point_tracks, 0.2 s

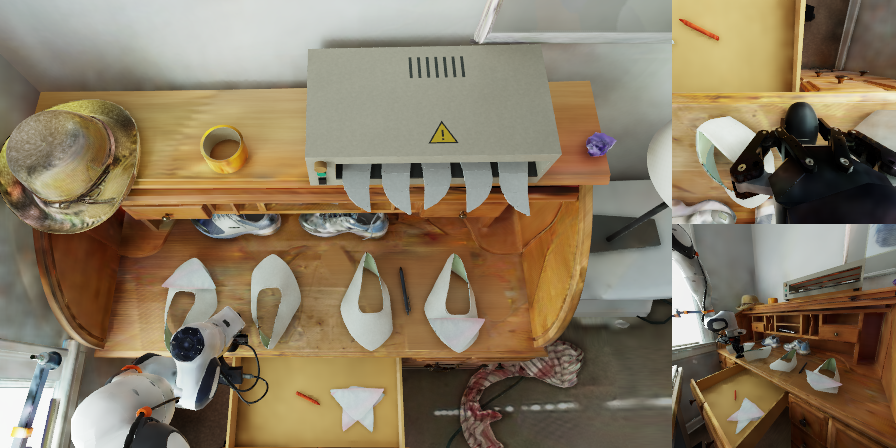R -292 314 1260, 3 21 98, -100 -1 3, 60. Camera 1435, -2 -34 -94
0: (217.7, 339.8, 1.143)
1: (244.4, 338.2, 1.259)
2: (215.6, 337.8, 1.261)

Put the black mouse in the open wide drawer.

0: (214.2, 340.8, 1.119)
1: (234.2, 339.5, 1.235)
2: (219.8, 339.2, 1.237)
